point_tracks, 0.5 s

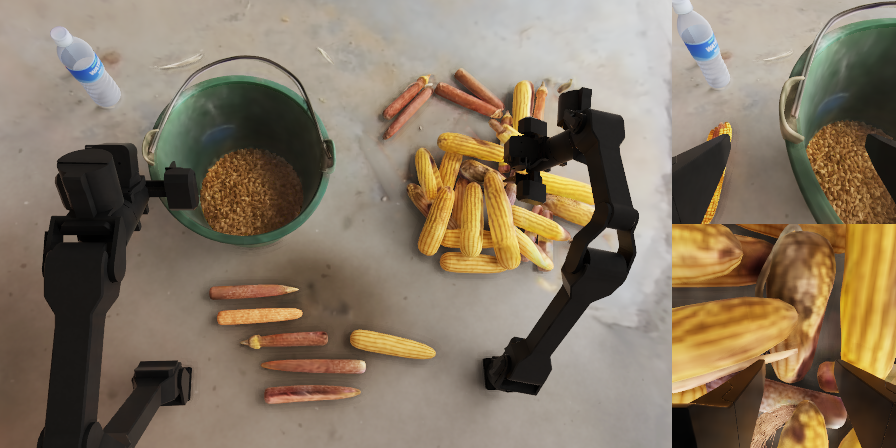R 395 -122 983, -34 18 92, 13 -96 24, 44. L -307 -90 687, -9 -58 81, 99 -1 10, 86. Camera 954, 10 -25 -96
0: (550.8, 153.1, 0.872)
1: (508.3, 183.8, 0.975)
2: (509.2, 157.6, 0.990)
10: (120.1, 209.2, 0.589)
11: (178.1, 167.7, 0.692)
12: (109.0, 167.5, 0.681)

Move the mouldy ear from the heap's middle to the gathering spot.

0: (543.3, 159.2, 0.901)
1: (502.2, 188.3, 1.004)
2: (503.5, 161.8, 1.019)
10: (120.0, 209.3, 0.589)
11: (178.1, 167.8, 0.692)
12: (109.0, 167.5, 0.681)
